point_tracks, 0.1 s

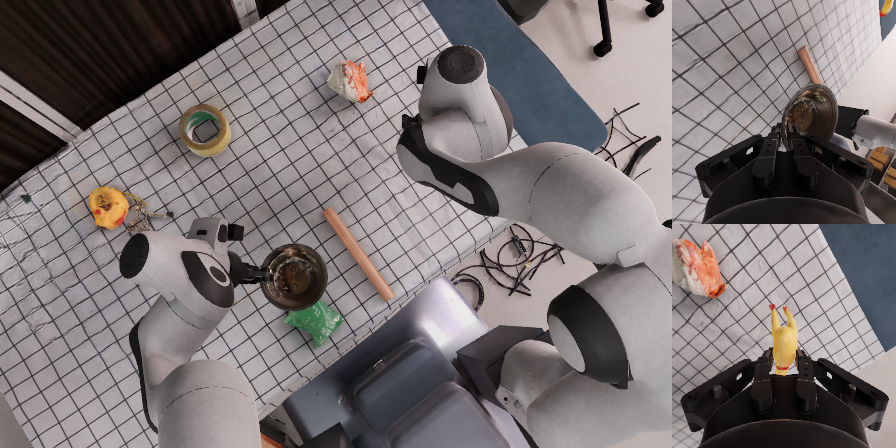R 194 -182 1195, 3 17 98, 100 4 -3, 33. L -144 105 1143, 47 18 86, 88 -1 -48, 10. Camera 1268, 0 -15 -99
0: (439.8, 114.1, 1.077)
1: (418.0, 134.8, 1.196)
2: (444.0, 135.6, 1.194)
10: (223.3, 270.8, 1.040)
11: (268.8, 277.8, 1.136)
12: (256.4, 277.3, 1.150)

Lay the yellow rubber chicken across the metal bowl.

0: (438.9, 115.7, 1.075)
1: (424.3, 135.6, 1.193)
2: (434.1, 135.7, 1.193)
10: (249.1, 224.0, 1.058)
11: (289.6, 233.5, 1.158)
12: (281.2, 233.7, 1.167)
